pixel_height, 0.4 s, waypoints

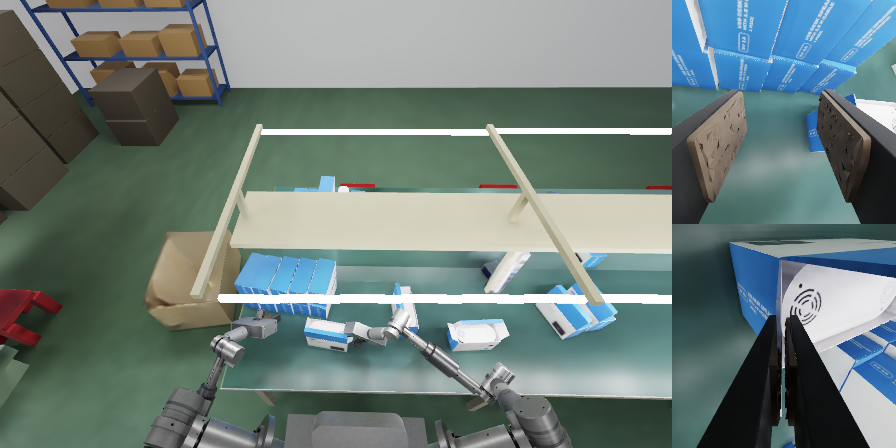R 48 1236 465, -44 84 31, -85 -50 15, 1. L -272 1147 499, 39 71 59, 92 -32 -22, 40. Camera 1364, -1 75 66, 100 1 0

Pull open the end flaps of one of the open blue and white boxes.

R350334131500500500499 L296318179488501450499
